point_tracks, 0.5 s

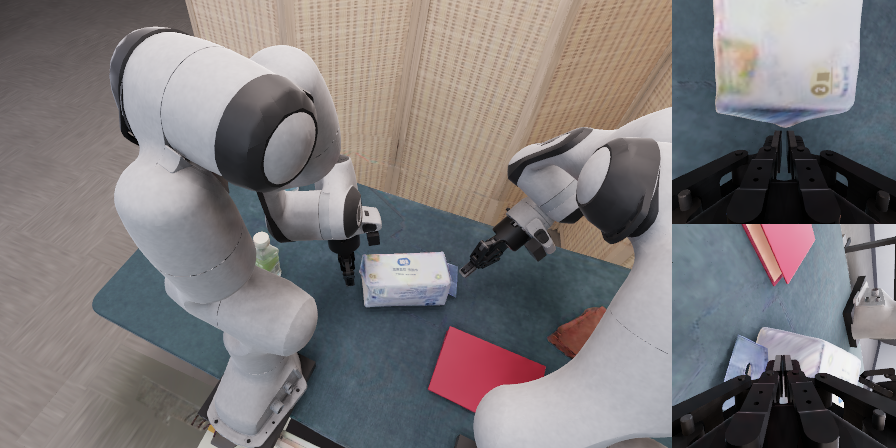R 324 112 941, -70 68 24, -55 -29 -78, 1. L 33 135 951, 12 80 58, 6 58 -81, 6. Camera 892, 0 -64 -77
0: (507.1, 237.0, 0.913)
1: (469.1, 270.5, 0.949)
2: (466.7, 268.7, 0.933)
10: (343.9, 240.5, 0.881)
11: (349.8, 281.9, 0.940)
12: (348.9, 274.5, 0.962)

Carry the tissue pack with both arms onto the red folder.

0: (491.4, 241.5, 0.919)
1: (453.4, 273.5, 0.958)
2: (450.7, 271.9, 0.942)
10: (356.7, 244.2, 0.890)
11: (361.4, 284.8, 0.949)
12: (360.3, 277.4, 0.971)
